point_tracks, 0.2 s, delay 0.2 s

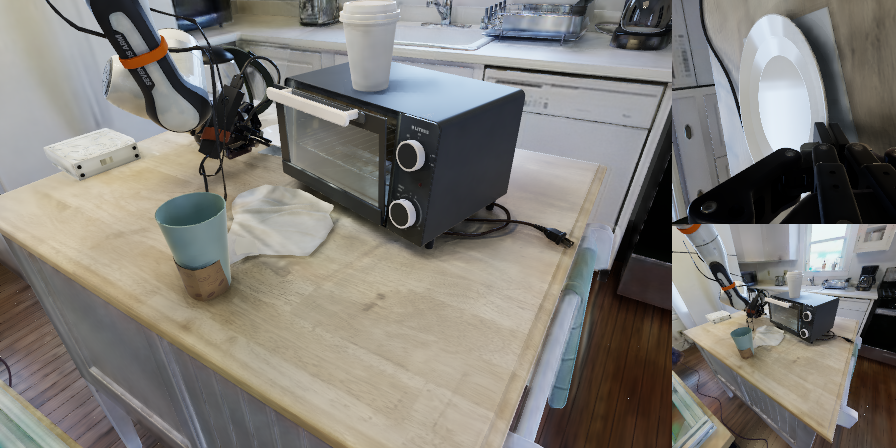R -162 -188 998, 67 18 72, -40 90 15, 5. Camera 406, -4 -84 -54
0: (219.5, 123.2, 0.912)
1: (266.9, 136.3, 0.997)
2: (262.7, 146.5, 1.000)

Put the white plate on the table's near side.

0: (202.9, 112.3, 0.878)
1: (255.3, 120.8, 0.958)
2: (252.8, 129.7, 0.963)
